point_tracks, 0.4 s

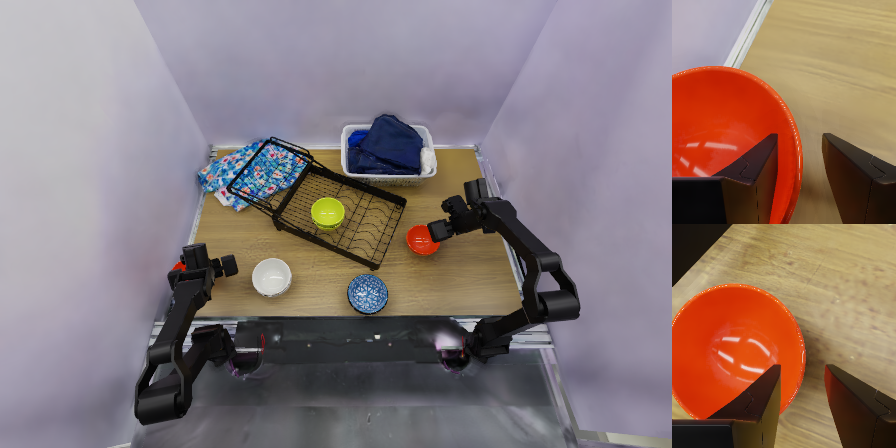R 349 19 977, -25 20 95, 92 -25 29, 24. L -415 138 960, -34 -10 93, 92 -25 31, 24. Camera 957, 1 -50 -87
0: (468.0, 222.2, 0.863)
1: (438.0, 231.6, 0.971)
2: (449.0, 228.2, 0.983)
10: (203.4, 277.4, 0.848)
11: (213.2, 265.3, 0.967)
12: (198.8, 269.3, 0.953)

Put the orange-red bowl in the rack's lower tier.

0: (468.0, 222.3, 0.863)
1: (438.0, 231.7, 0.971)
2: (449.0, 228.2, 0.983)
10: (203.6, 277.6, 0.848)
11: (209.6, 266.6, 0.964)
12: (203.0, 268.4, 0.958)
